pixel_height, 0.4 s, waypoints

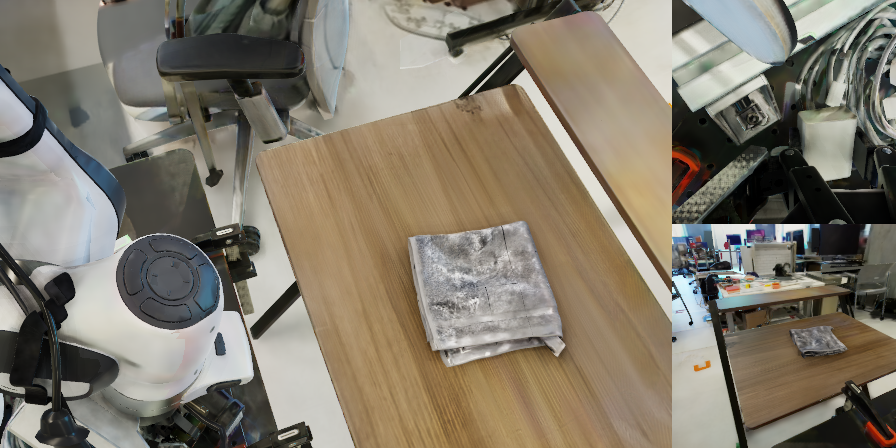R -214 747 212, -29 96 -1, -84 -25 49, 40. Camera 862, 0 85 52, 100 0 0

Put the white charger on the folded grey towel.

R150406178500500499460
